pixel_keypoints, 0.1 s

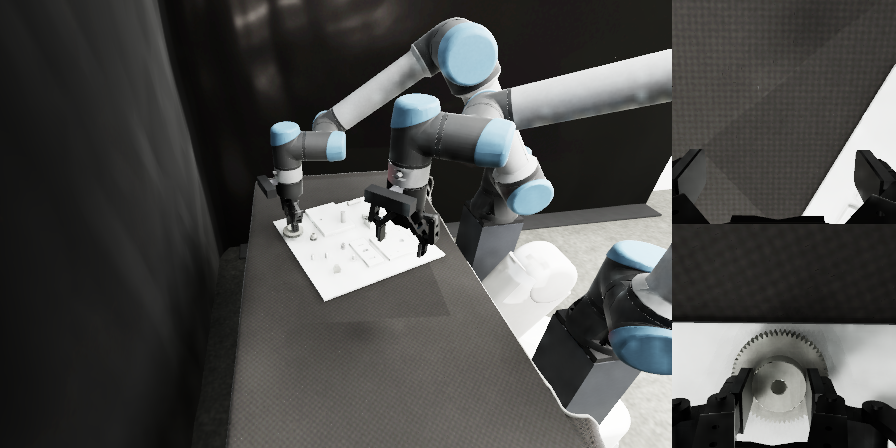R -130 -1 1126, 0 82 57, -46 -51 73, 31. L 134 44 785, 1 82 58, -81 -33 49, 85. Camera 696, -1 -82 -57

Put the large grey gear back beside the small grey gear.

R455452505459506514457501495 L569458500541518502588546498
